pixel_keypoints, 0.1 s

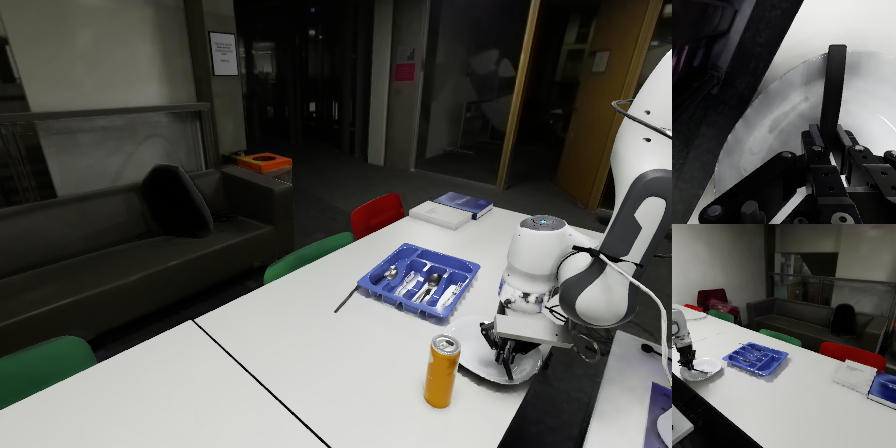R 375 301 798, 0 89 46, -97 -10 21, 12. Camera 634, 1 -92 -39

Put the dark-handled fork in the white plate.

R679639500671702502662700498
